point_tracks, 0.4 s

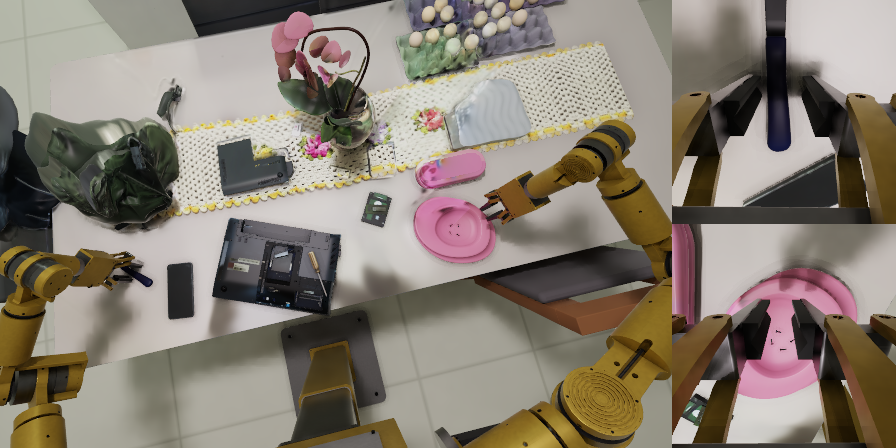R 432 -33 969, 0 19 98, 47 87 -17, 19. L -613 144 1030, 1 19 98, 52 -84 16, 38. Camera 1052, 0 -19 -98
0: (509.5, 201.7, 0.851)
1: (484.8, 206.3, 0.973)
2: (492.3, 218.3, 0.966)
10: (105.6, 269.7, 0.912)
11: (138.1, 263.7, 1.034)
12: (126.4, 280.2, 1.025)

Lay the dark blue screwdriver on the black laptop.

0: (508.1, 202.2, 0.853)
1: (483.5, 206.5, 0.974)
2: (491.2, 219.0, 0.967)
10: (106.1, 270.0, 0.914)
11: (138.4, 264.1, 1.036)
12: (126.7, 280.5, 1.027)
